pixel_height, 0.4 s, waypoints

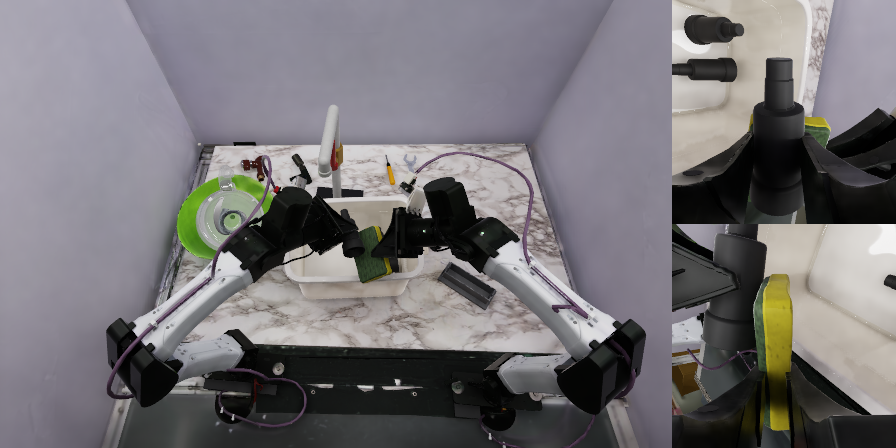R 73 712 377, -77 56 31, 64 70 32, 13. L 1 705 424, 59 53 61, 58 -80 14, 37. Camera 974, -2 85 53, 100 3 0

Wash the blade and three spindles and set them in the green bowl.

R412250262500501499487 L345228269501497498463
